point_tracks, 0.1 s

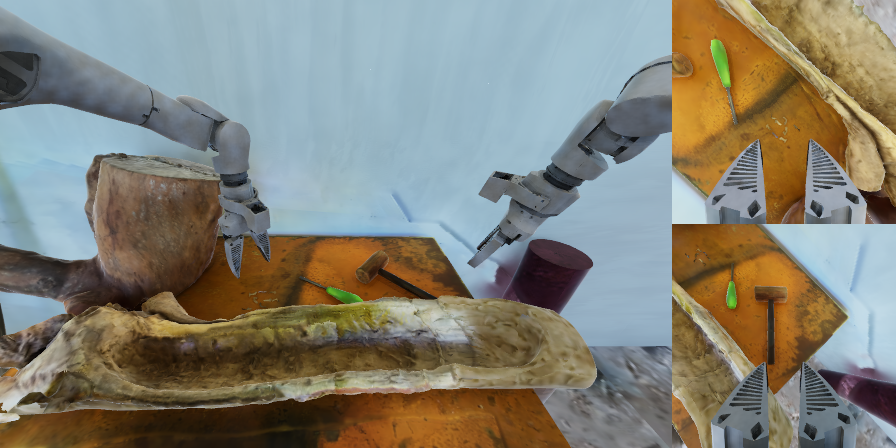R 361 77 621, -17 66 73, 66 -47 58, 60. L -230 111 672, -2 86 50, -66 37 -65, 83. Base. Camera 581, 1 -87 -50
0: (511.8, 223.2, 0.533)
1: (473.4, 263.5, 0.598)
2: (483.5, 246.2, 0.645)
10: (244.7, 227.0, 0.612)
11: (234.7, 273.9, 0.639)
12: (268.0, 256.0, 0.706)
base: (0.000, 0.000, 0.000)

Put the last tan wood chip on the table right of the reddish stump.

0: (511.8, 223.2, 0.534)
1: (473.4, 263.5, 0.598)
2: (483.5, 246.2, 0.645)
10: (244.6, 225.9, 0.609)
11: (234.4, 273.3, 0.636)
12: (268.1, 255.1, 0.704)
